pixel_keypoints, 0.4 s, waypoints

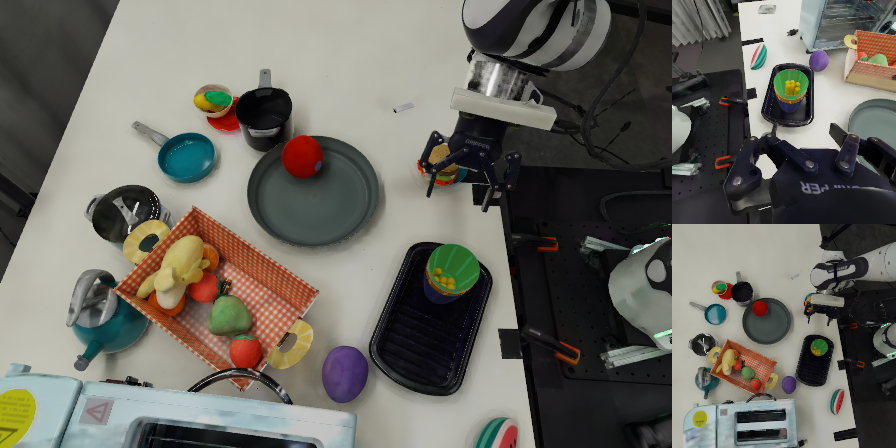R 196 -32 705, -22 92 32, -95 -27 13, 88. Camera 731, 0 -46 -89

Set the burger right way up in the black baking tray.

R639312484648410562586390558
